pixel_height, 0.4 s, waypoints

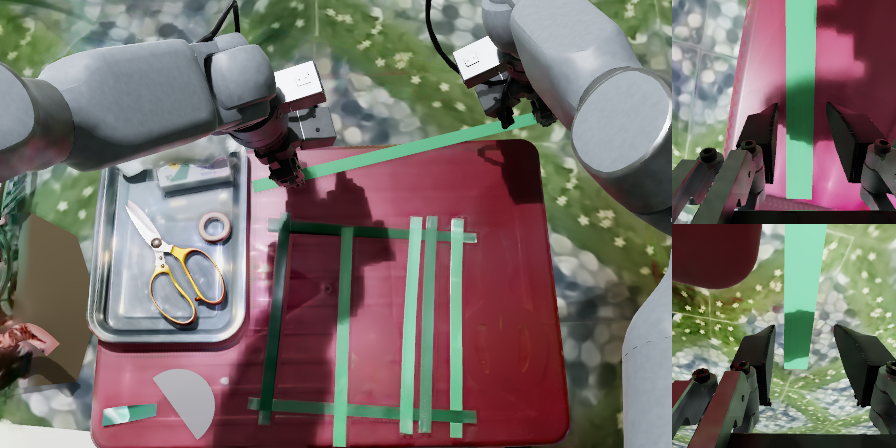R 302 1023 557, 31 95 9, -28 0 96, 40. L -54 1021 456, 21 98 6, 27 0 -96, 34. Camera 1033, 0 94 35, 100 0 0

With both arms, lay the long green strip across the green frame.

R543112010500500500501 L298174012500500500501
